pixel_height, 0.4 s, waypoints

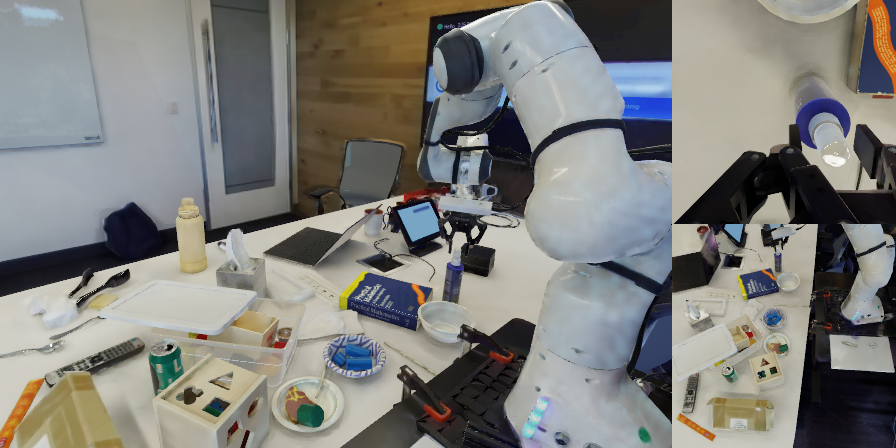R 378 462 1066, 0 100 -4, -91 2 41, 44. Camera 651, 1 34 94, 100 -3 0

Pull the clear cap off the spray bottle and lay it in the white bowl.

R458250187504502500501
